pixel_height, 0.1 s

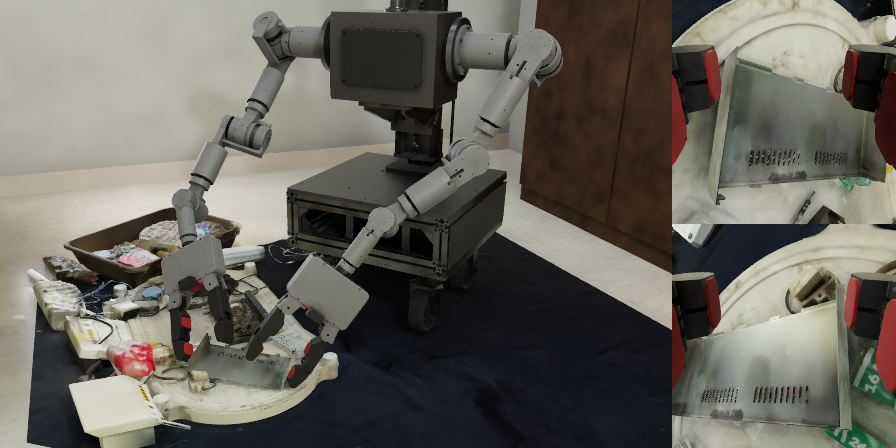R -331 864 1466, 23 63 -74, -84 52 18, 106. L -157 886 1410, -60 76 -25, -79 -62 3, 106. Base. Camera 953, 0 34 94, 100 0 0

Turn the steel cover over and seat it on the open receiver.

R205347089500500500500 L271366068500500500500 B500500500
